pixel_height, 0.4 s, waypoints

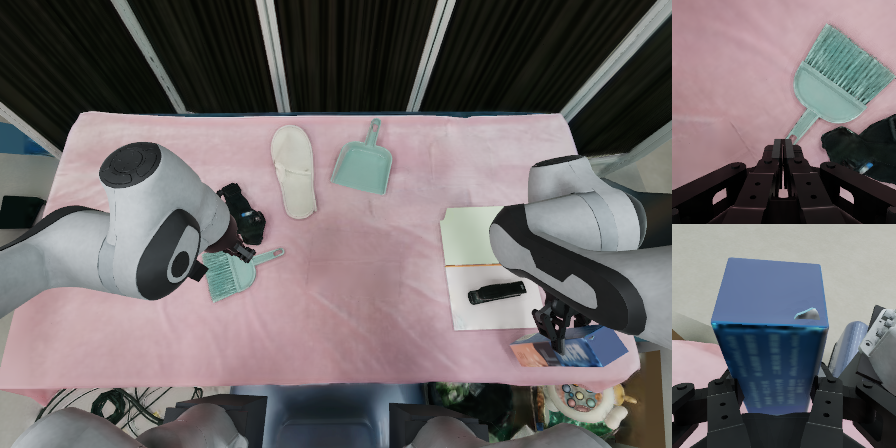R 425 674 55, 26 63 -73, -91 -10 -41, 43. L -180 672 216, 14 99 1, -82 11 56, 1. Camera 856, 1 93 38, 100 -1 0

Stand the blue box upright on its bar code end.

R571341155497506487487 L240252183500500500499
